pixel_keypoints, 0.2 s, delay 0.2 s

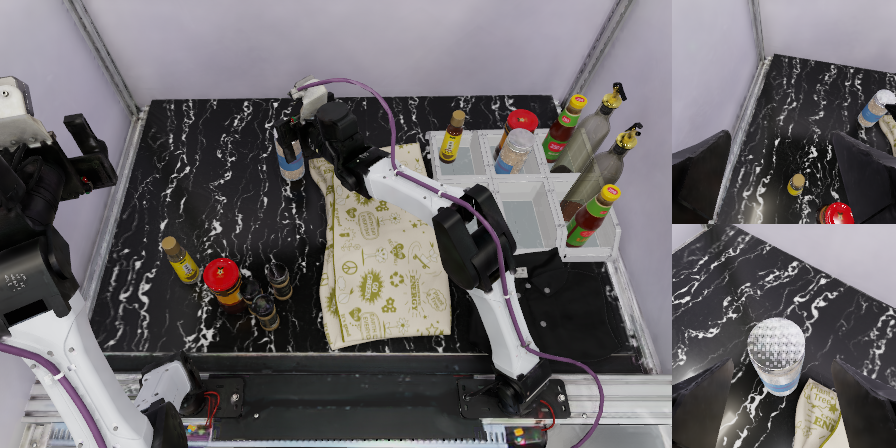R -84 -199 1019, -58 -53 62, 79 -53 30, 83. L -361 -97 637, -20 -72 66, 98 -20 8, 86. Camera 953, -2 -51 -86

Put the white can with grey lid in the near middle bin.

R492400504439384504480347507 L214486500272380500191402500
